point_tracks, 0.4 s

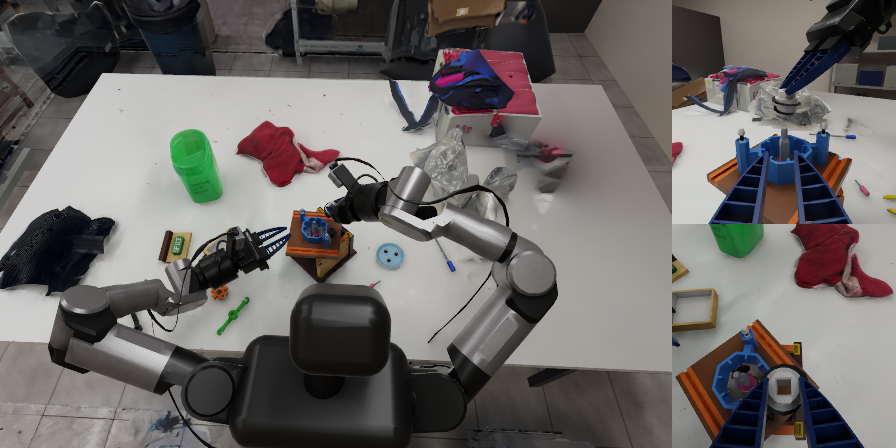R -5 -47 1003, -51 -2 86, 70 -60 39, 26. L -137 27 1003, 86 -47 20, 49 70 -52, 21. Camera 1051, 0 -55 -83
0: (359.6, 205.4, 0.899)
1: (328.2, 211.2, 0.994)
2: (340.1, 201.3, 1.012)
10: (243.6, 255.8, 0.979)
11: (287.9, 239.5, 0.992)
12: (281.4, 228.6, 1.014)

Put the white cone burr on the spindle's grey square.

0: (350.7, 207.6, 0.886)
1: (323.4, 209.4, 0.986)
2: (328.9, 205.1, 0.993)
10: (243.6, 255.7, 0.979)
11: (287.9, 239.6, 0.992)
12: (281.3, 228.6, 1.014)
